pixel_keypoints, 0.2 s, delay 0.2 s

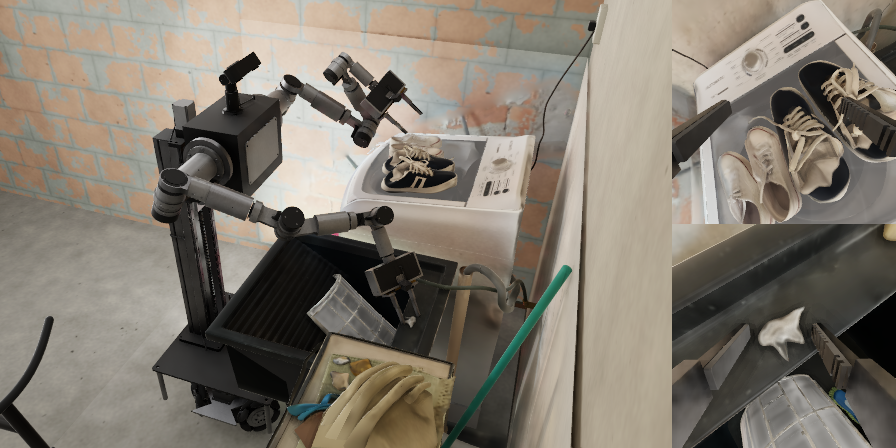R 217 271 1741, 35 94 2, -83 32 -46, 51. L 260 -353 2032, 74 66 14, -57 72 -39, 92. Camera 1223, 0 -83 -56

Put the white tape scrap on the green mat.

R560581502581631500566644503 L550312500567363500583331500
